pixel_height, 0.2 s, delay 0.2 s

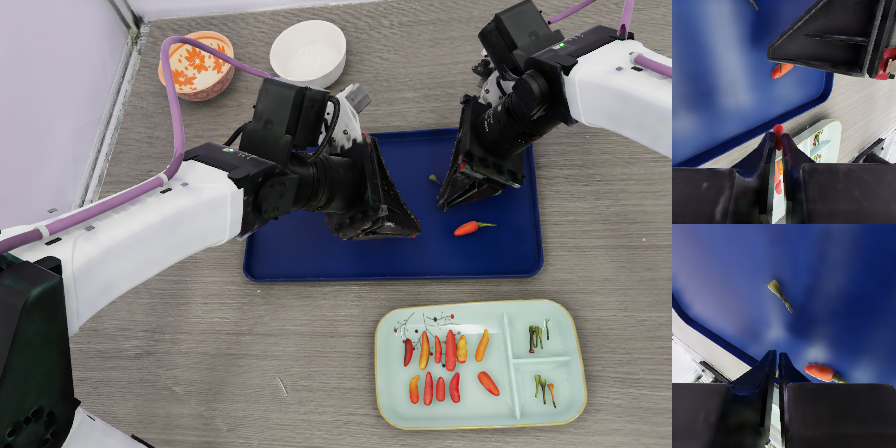R 2 666 381, -59 80 9, 79 59 -14, 3. L -46 624 327, 63 73 26, 77 -63 -8, 6. Camera 704, -18 87 46, 98 20 0

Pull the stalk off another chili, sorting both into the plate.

R483209076508499493497 L426278078495503519498
